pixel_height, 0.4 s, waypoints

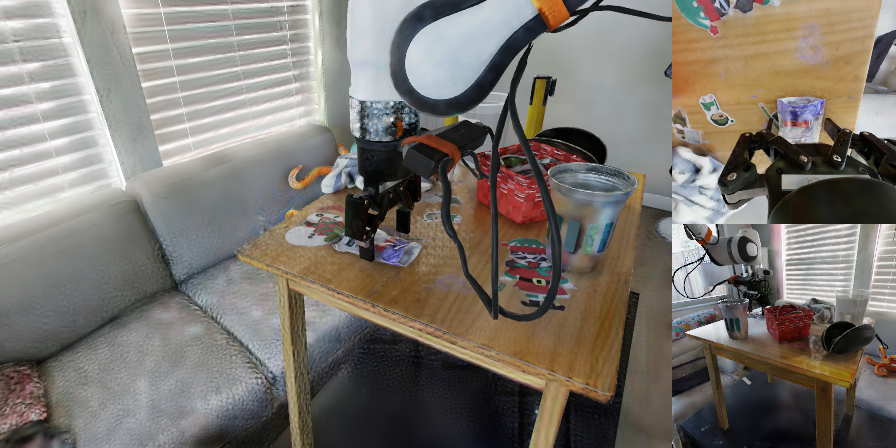R 54 321 522, 0 100 0, -64 0 -76, 88. Camera 334, -3 47 88, 100 6 0

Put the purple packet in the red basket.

R382255000500499500499
